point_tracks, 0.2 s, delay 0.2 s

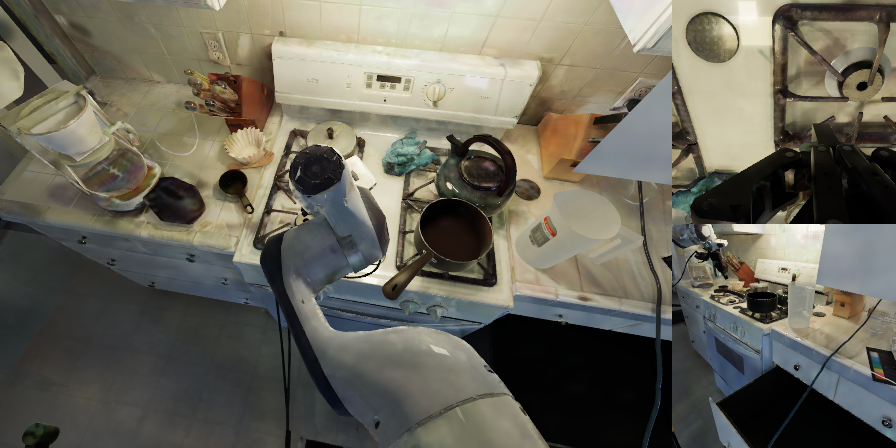R -6 -19 723, 5 14 99, -99 -14 7, 1. Camera 804, 0 -47 -89
0: (329.5, 205.5, 0.604)
1: (337.7, 216.4, 0.722)
2: (328.7, 215.2, 0.723)

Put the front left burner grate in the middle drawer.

0: (308.5, 199.4, 0.661)
1: (319.2, 211.9, 0.779)
2: (310.7, 210.7, 0.780)
